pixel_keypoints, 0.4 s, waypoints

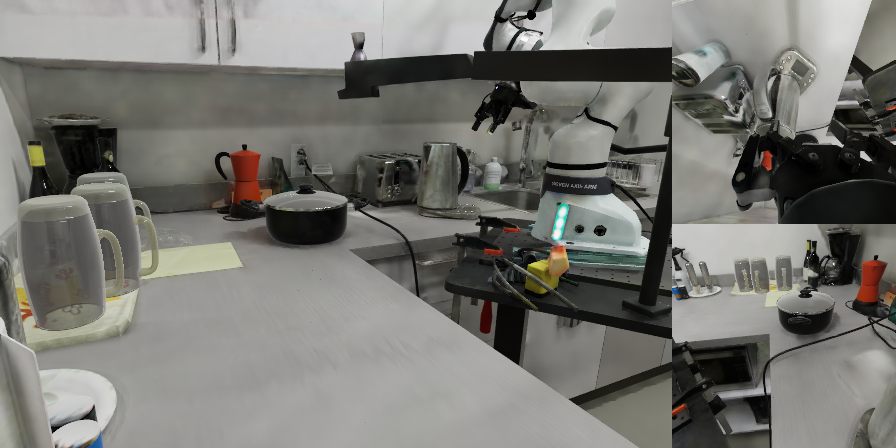R 494 -313 1496, -47 87 17, 27 33 -91, 87. Camera 373, 0 -97 -26

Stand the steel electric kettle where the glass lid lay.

R651332552625372546640379556
